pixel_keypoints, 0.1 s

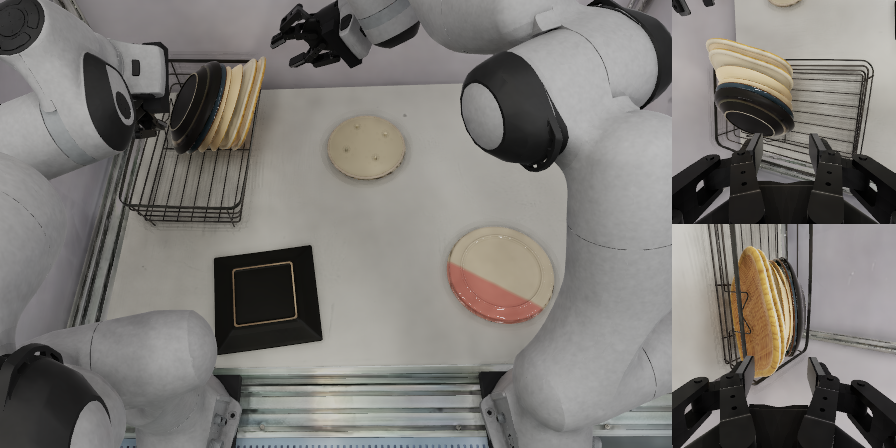R -97 -344 1022, -81 22 55, -58 -44 -68, 48. L -295 -190 847, 10 4 99, 3 100 -4, 42. Camera 973, -4 -48 -87

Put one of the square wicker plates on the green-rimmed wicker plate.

R494208509458266509434228505 L285295500323354500322303500
